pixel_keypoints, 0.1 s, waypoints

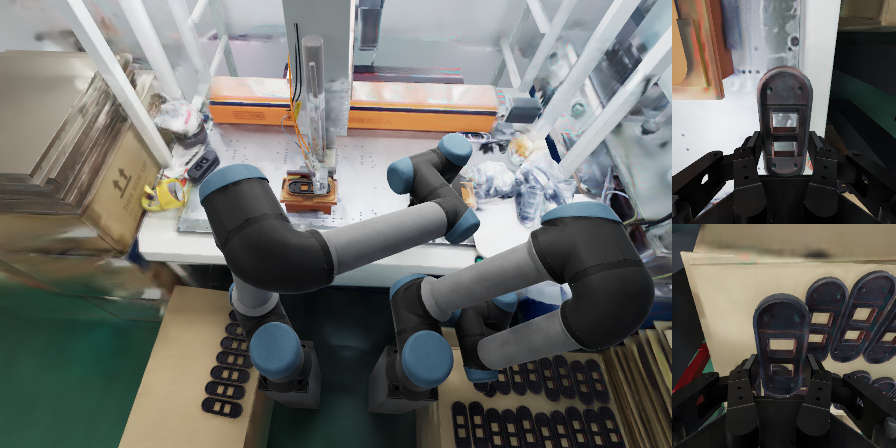R 451 448 1098, -2 87 50, 100 0 3, 44. L 221 -25 1024, -16 50 85, -6 85 -52, 44. Camera 983, 0 -52 -86

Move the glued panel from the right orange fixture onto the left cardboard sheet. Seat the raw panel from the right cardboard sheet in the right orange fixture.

R681662431665705436673705434 L554488478544526490544515470
